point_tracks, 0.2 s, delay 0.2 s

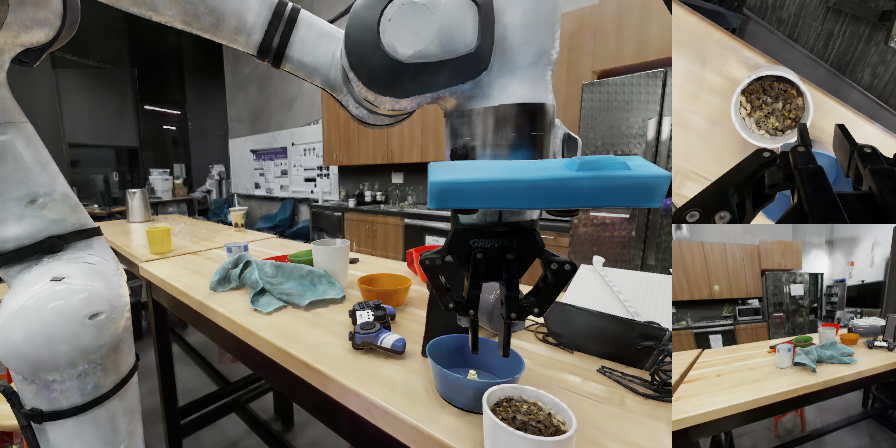R 150 114 335, 4 99 15, -96 0 27, 24. Camera 295, -4 -99 -15
0: (492.6, 218.9, 0.316)
1: (513.8, 342.4, 0.329)
2: (464.9, 338.2, 0.341)

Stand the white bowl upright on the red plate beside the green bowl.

0: (491.9, 271.7, 0.326)
1: (511.6, 389.7, 0.339)
2: (464.7, 383.8, 0.351)
